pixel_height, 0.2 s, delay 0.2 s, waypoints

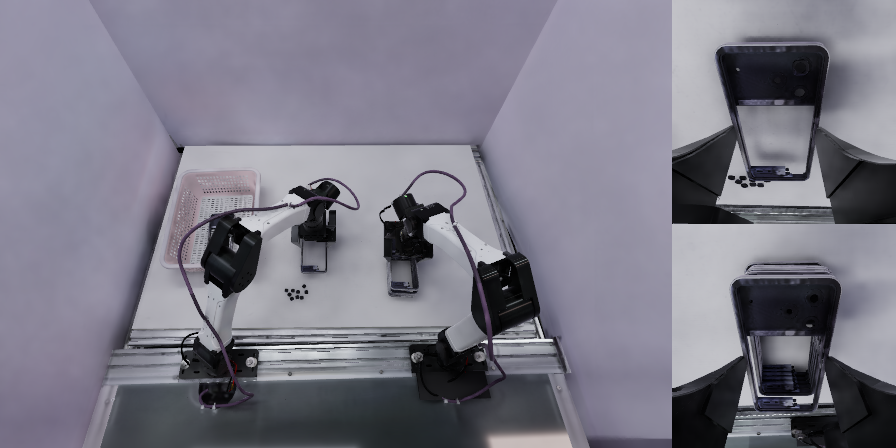R 203 886 431, 1 97 25, 100 0 -4, 80. L -62 922 496, -1 97 24, 100 1 1, 80. Camera 961, 0 85 52, 100 -1 0

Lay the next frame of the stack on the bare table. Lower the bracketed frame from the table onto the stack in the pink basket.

R377248095502500500486 L269216160501500500486
